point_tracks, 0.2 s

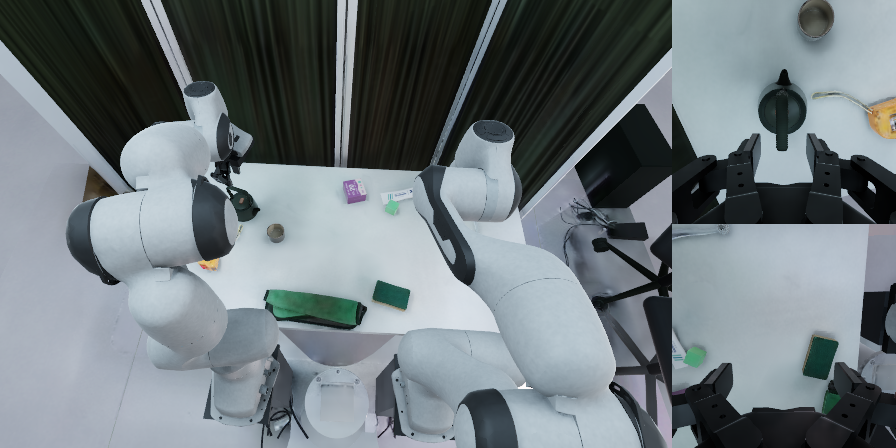R 274 -2 951, 0 49 87, -7 87 -49, 85. L -310 -144 1136, -2 48 88, -34 82 -46, 40. Camera 1141, 2 -48 -88
0: (459.2, 196.5, 0.847)
1: (444.0, 205.6, 0.977)
2: (447.1, 242.0, 0.925)
10: (222.3, 149.4, 1.031)
11: (227.4, 183.4, 1.122)
12: (236.8, 168.1, 1.150)

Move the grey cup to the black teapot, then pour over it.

done
